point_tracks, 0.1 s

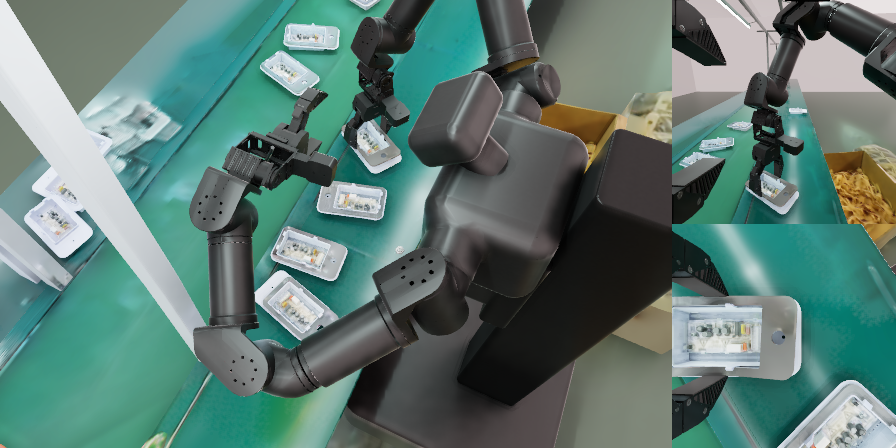R 92 -237 1512, 1 51 86, -85 45 -26, 93. L -27 -226 1092, 42 -59 69, -13 71 69, 108. Camera 1219, -1 -50 -86
0: (370.5, 111.1, 1.408)
1: (385.1, 132.1, 1.526)
2: (351.7, 148.7, 1.497)
10: (295.1, 142.4, 1.010)
11: (319.5, 139.3, 1.136)
12: (326.3, 85.9, 1.048)

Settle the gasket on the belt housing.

0: (370.2, 112.3, 1.411)
1: (384.0, 133.5, 1.529)
2: (352.3, 149.3, 1.501)
10: (295.2, 142.3, 1.010)
11: (319.6, 139.3, 1.136)
12: (326.4, 85.9, 1.048)
